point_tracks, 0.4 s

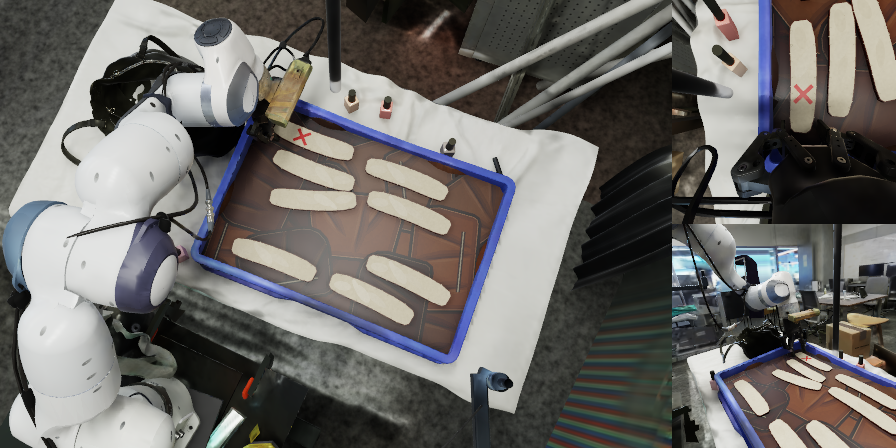R -126 -220 1281, 24 31 92, -38 90 -21, 58. Camera 1272, 0 -22 -97
0: (260.4, 98.6, 1.170)
1: (286.8, 111.0, 1.289)
2: (272.8, 141.3, 1.273)

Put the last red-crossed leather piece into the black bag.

0: (259.8, 98.8, 1.167)
1: (283.3, 117.7, 1.282)
2: (275.2, 135.2, 1.272)
